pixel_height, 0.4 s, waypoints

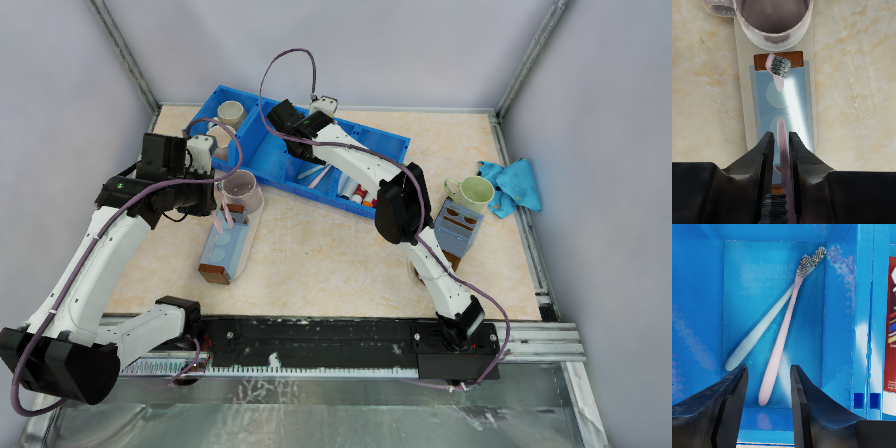R -34 748 643, 23 68 70, 94 3 -33, 32. L -265 672 431, 15 77 62, 97 -2 -22, 10. Camera 874, 2 87 49, 100 -2 0

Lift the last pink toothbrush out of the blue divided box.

R318169042490503502504 L219213144490501499490
